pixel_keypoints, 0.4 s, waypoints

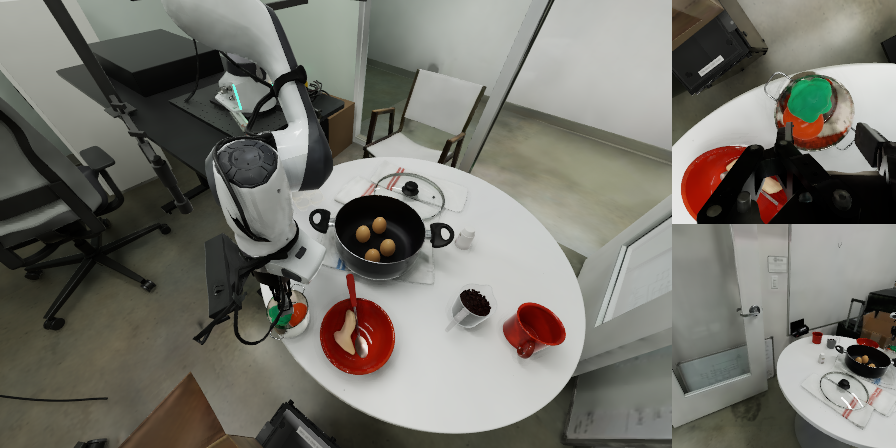R -109 151 544, -5 66 75, -35 -72 60, 56. Camera 631, 1 -66 -75

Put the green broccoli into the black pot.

R439572518452638519444595512
